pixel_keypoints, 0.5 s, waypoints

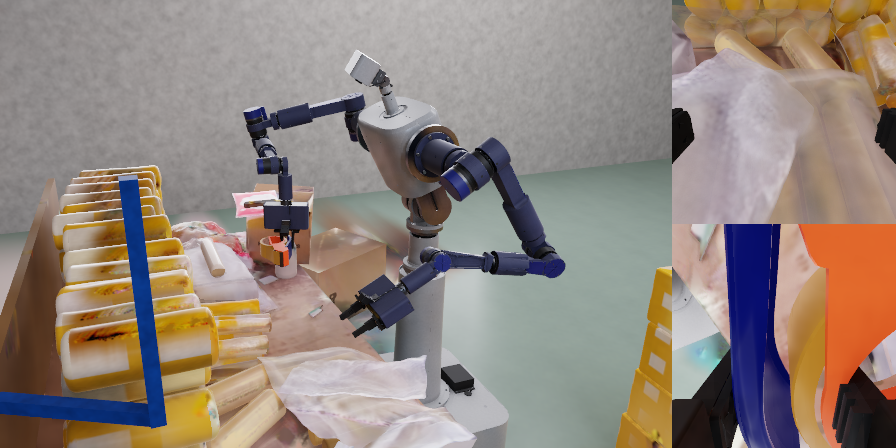R -166 70 2031, 1 93 36, -100 -2 7, 28. L 38 253 1501, -83 54 -12, -34 -34 88, 82. Base. Head -11 60. Camera 975, 0 -94 -34

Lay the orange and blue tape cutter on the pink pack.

R443424517446475515441473518 L553609500 B500500501
